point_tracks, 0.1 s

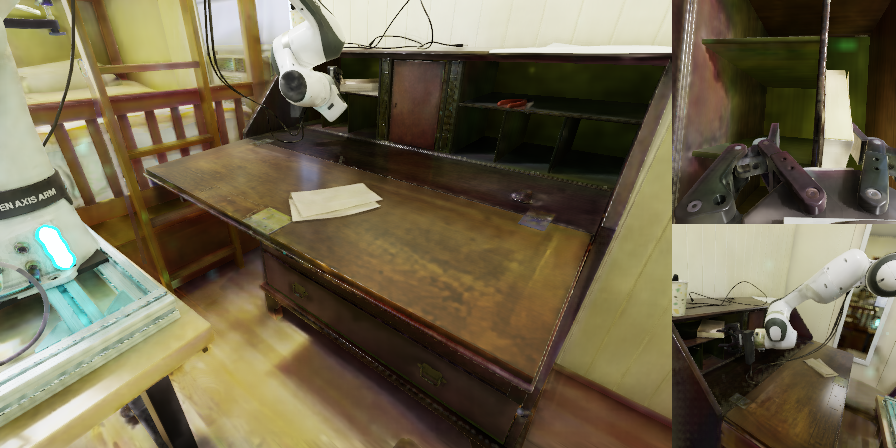R 18 -426 1068, 34 -30 89, 3 -94 -34, 66. Camera 285, -2 -87 -49
0: (328.3, 91.5, 0.961)
1: (341.0, 107.5, 1.082)
2: (342.1, 79.3, 1.053)

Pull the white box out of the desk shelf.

0: (324.2, 94.2, 0.951)
1: (337.4, 110.3, 1.072)
2: (338.7, 81.9, 1.043)
